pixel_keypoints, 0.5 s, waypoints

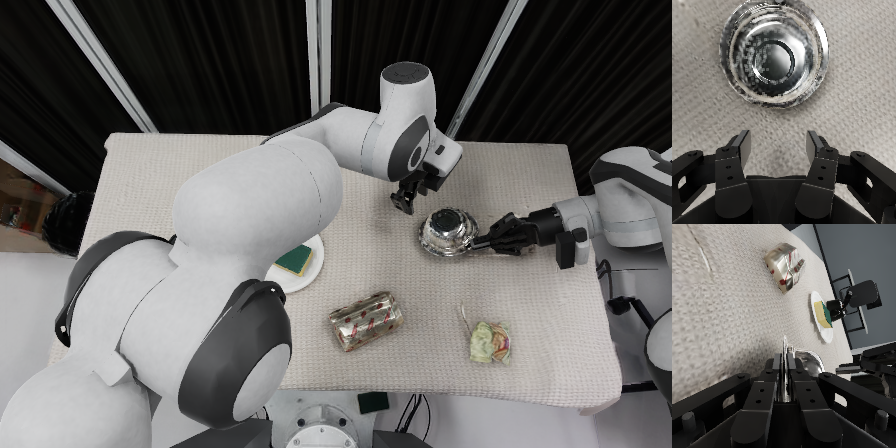R 311 42 832, -92 27 29, -40 -61 -69, 4. L 174 -54 846, 22 52 82, -60 74 -31, 50. Camera 849, 3 -36 -93

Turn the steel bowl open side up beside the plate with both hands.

R715503462653530459654526459 L552378450556463435565426454
